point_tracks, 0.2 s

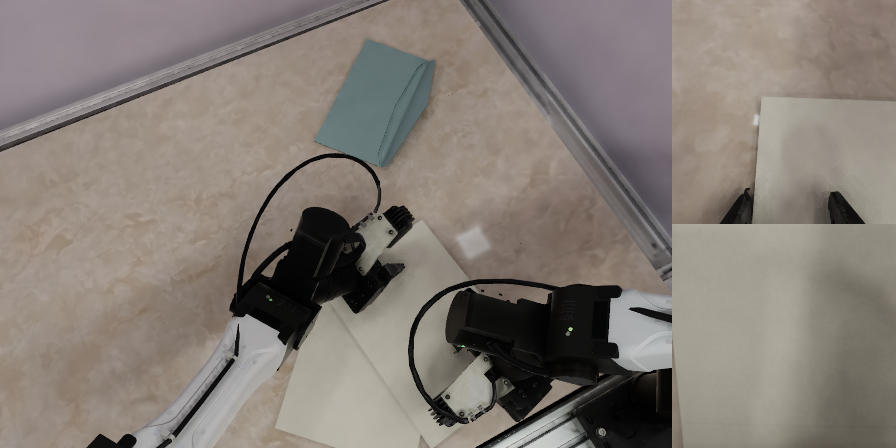R 194 197 732, -15 43 89, -61 -75 26, 79. L 73 48 788, 68 -16 71, 56 74 -37, 44. Camera 766, 1 -36 -93
0: (522.2, 351.4, 0.626)
1: (506.8, 402.9, 0.719)
2: (456.7, 341.8, 0.745)
10: (328.7, 277.1, 0.703)
11: (400.1, 275.0, 0.777)
12: (373.4, 240.9, 0.800)

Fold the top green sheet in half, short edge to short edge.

0: (519.5, 337.4, 0.608)
1: (497.0, 383.3, 0.710)
2: (449.4, 320.5, 0.727)
10: (332.4, 285.8, 0.706)
11: (401.6, 286.9, 0.781)
12: (374.6, 253.2, 0.807)
